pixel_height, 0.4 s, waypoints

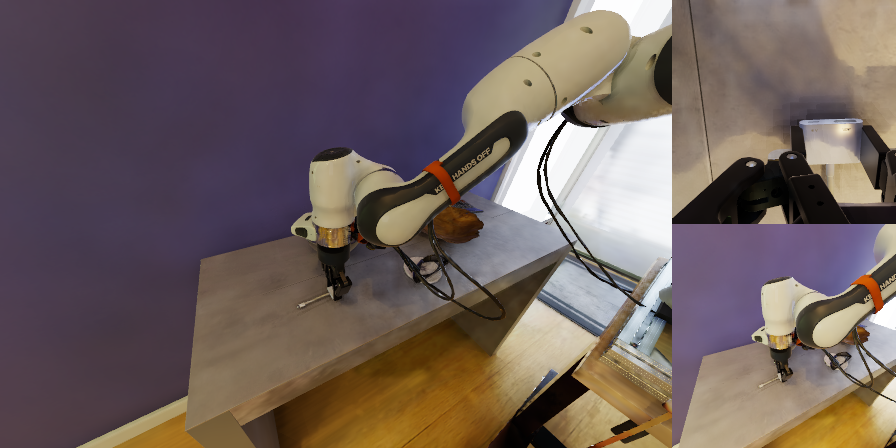R -8 441 381, 0 100 0, 41 0 -91, 37. Camera 458, 0 54 84, 100 1 0

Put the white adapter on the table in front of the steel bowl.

R335289019499500499519
